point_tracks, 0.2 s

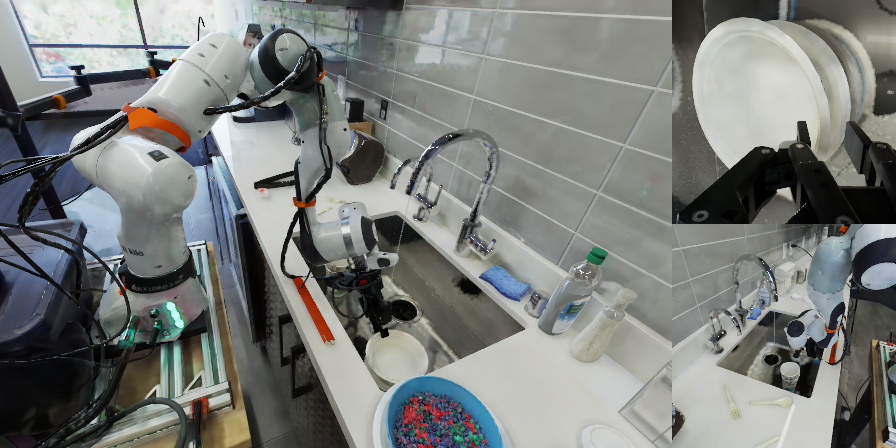R 120 285 879, 24 97 2, -39 7 92, 32. Camera 774, 5 -83 -55
0: (370.4, 287.7, 0.876)
1: (386.4, 333.6, 0.855)
2: (376.2, 329.2, 0.903)

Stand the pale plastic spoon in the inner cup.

0: (362.5, 261.4, 0.877)
1: (377.9, 306.2, 0.864)
2: (367.7, 302.4, 0.911)
